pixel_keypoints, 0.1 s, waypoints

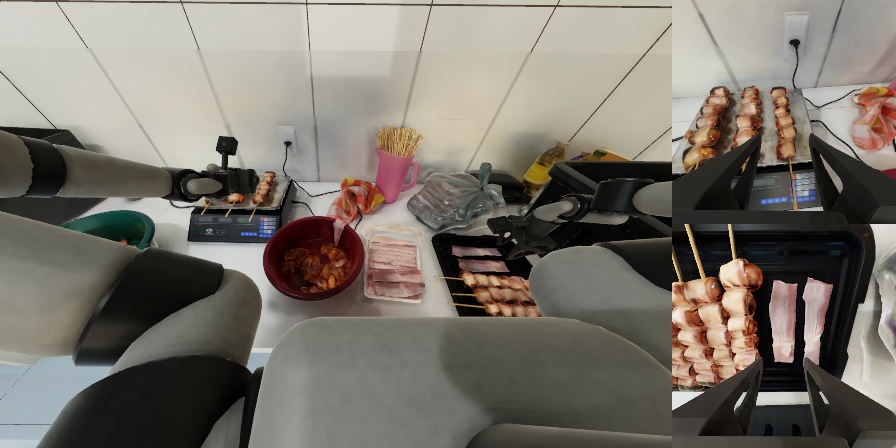R 503 76 556, -11 70 71, 7 -71 71, 50. L -276 -141 590, 9 -28 96, 99 10 -7, 57. Base. Camera 539, 1 -70 -71

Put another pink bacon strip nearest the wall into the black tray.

R702484455669545450653513466 L387437499426435499399432500 B500500500
